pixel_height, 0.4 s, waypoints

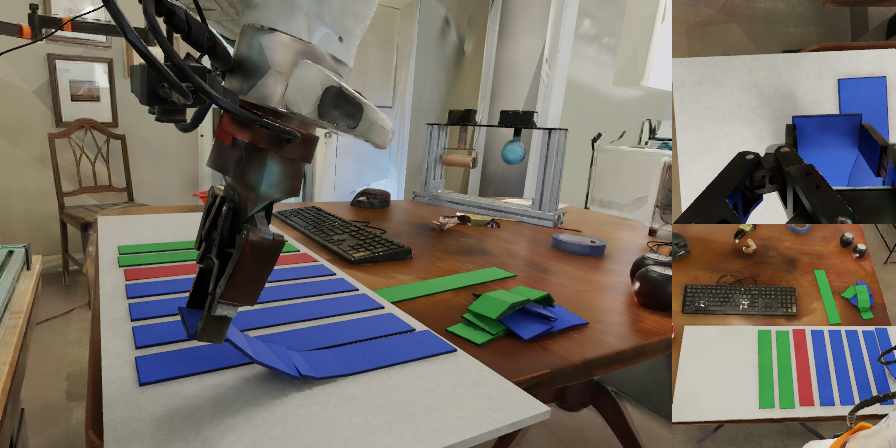R -96 157 343, -30 95 -8, -43 -6 90, 49. Camera 249, 1 22 98, 100 -5 0

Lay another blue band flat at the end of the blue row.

R178379048496498499487
